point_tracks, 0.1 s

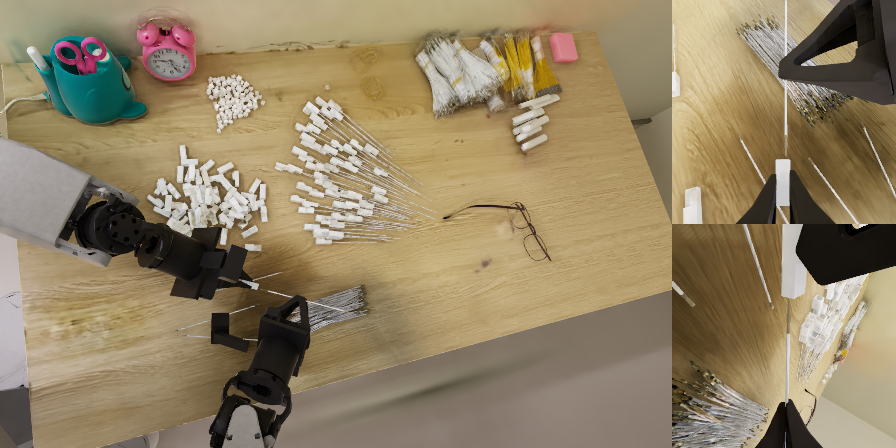R -56 120 728, 25 -59 77, 18 -75 -64, 1. L -139 87 721, 64 39 66, -24 92 -31, 8. Camera 776, 24 -26 -94
0: (271.9, 367.9, 0.637)
1: (298.6, 307.2, 0.735)
2: (300.3, 298.5, 0.722)
10: (175.1, 253.8, 0.641)
11: (241.1, 290.6, 0.716)
12: (246.7, 273.0, 0.725)

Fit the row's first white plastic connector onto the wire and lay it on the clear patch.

0: (270.3, 367.3, 0.636)
1: (297.0, 306.5, 0.735)
2: (298.7, 298.0, 0.722)
10: (174.4, 255.5, 0.640)
11: (241.3, 289.5, 0.716)
12: (245.3, 276.7, 0.723)
